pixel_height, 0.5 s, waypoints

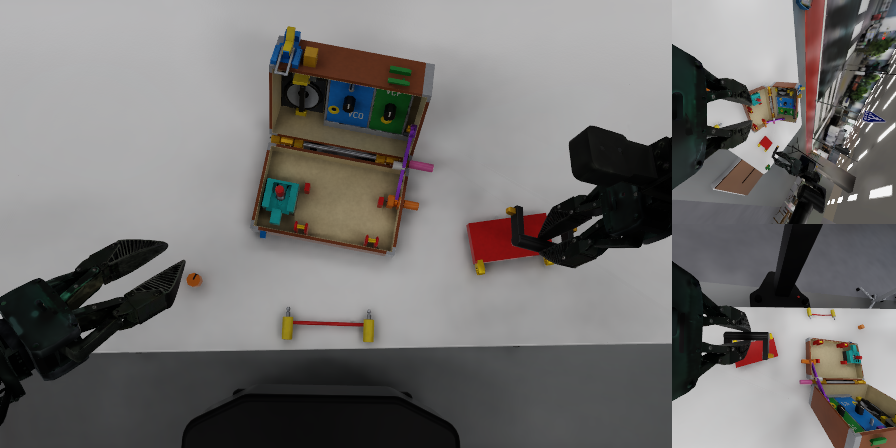R 288 738 103, -38 90 -21, 8 26 96, 18. L -171 634 71, 71 46 54, 70 -35 -62, 32. Camera 843, 2 98 17, 100 -2 0

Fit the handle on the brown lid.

R418254152476495555482 L235276213505532462502
